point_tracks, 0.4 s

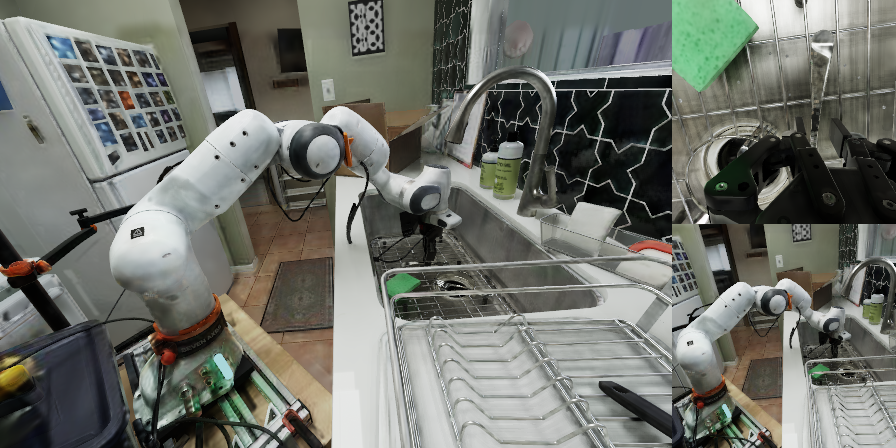R 323 132 960, 4 89 46, 16 -45 88, 30. Camera 626, -12 -89 -44
0: (430.9, 231.5, 0.906)
1: (427.7, 265.2, 0.938)
2: (425.8, 257.1, 0.982)

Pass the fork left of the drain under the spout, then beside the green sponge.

0: (431.1, 231.5, 0.905)
1: (427.3, 262.7, 0.951)
2: (426.5, 259.5, 0.969)
